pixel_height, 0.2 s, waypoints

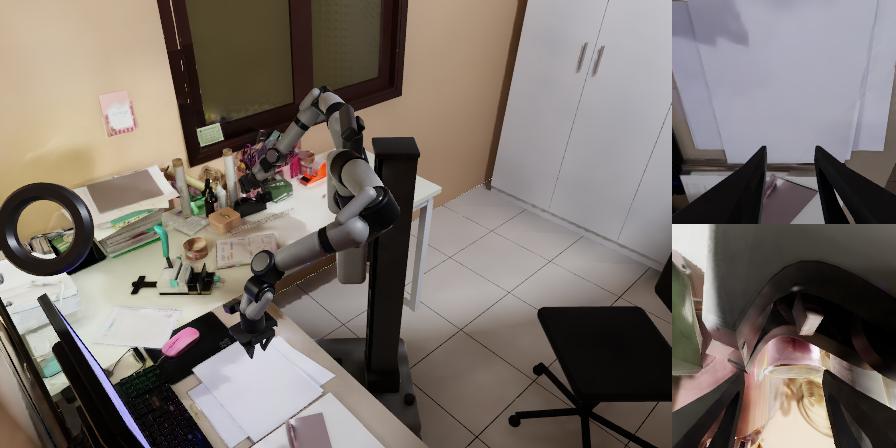R -358 1042 1781, -41 78 47, -75 1 -66, 59. L -200 971 855, 0 100 0, 75 0 67, 35. Base. Camera 1111, 0 56 83, 100 0 0

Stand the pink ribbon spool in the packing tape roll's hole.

R247189067501500502501 L257351139500500500501 B500500500
